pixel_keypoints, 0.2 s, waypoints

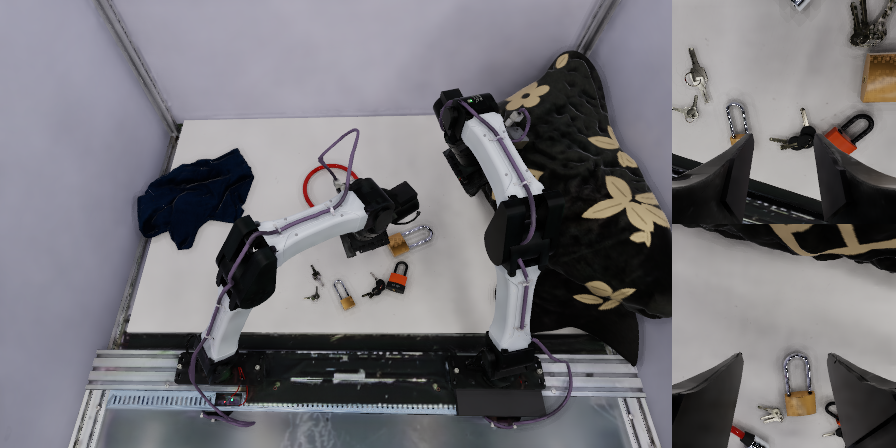R 312 -106 952, 52 30 80, 29 82 -50, 70. L 58 55 945, -14 15 98, 93 -30 19, 49. Camera 965, -4 -50 -87

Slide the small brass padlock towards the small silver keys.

R616401500621410502640458498 L527577482533561484504584488
